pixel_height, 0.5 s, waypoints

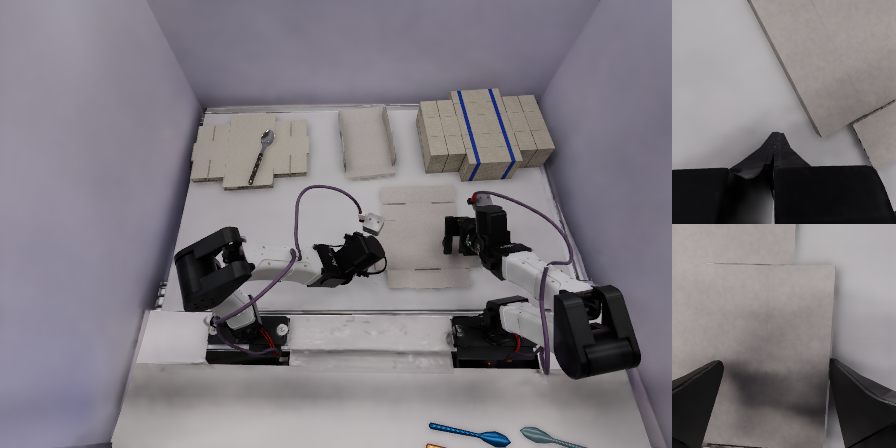R 313 943 436, -8 73 67, 100 6 5, 87. L 38 918 380, 34 69 64, 90 -4 -43, 0. Camera 964, -3 88 46, 100 4 0

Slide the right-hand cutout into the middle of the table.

R424237031506505504501 L363257046
